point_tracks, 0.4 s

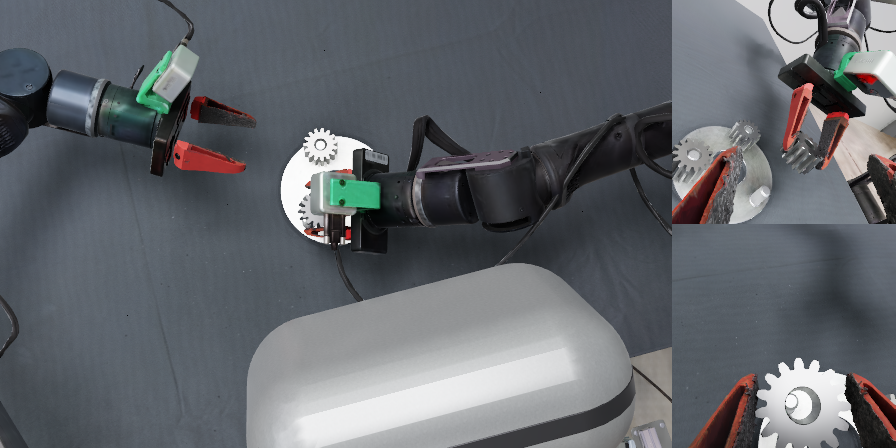R -19 -16 930, -80 4 59, 2 -99 11, 42. L -103 -84 890, 97 24 10, -9 68 -73, 66. Camera 1018, 0 -18 -98
0: (411.5, 202.8, 0.859)
1: (318.2, 236.9, 0.927)
2: (319.6, 181.9, 0.933)
10: (127.8, 116.9, 0.878)
11: (231.9, 171.0, 0.859)
12: (246.3, 121.2, 0.922)

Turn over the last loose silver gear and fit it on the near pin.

0: (394.1, 202.5, 0.894)
1: (308.3, 234.9, 0.965)
2: (308.9, 192.3, 0.972)
10: (138.1, 113.1, 0.879)
11: (242.2, 166.9, 0.931)
12: (237.9, 97.3, 0.959)
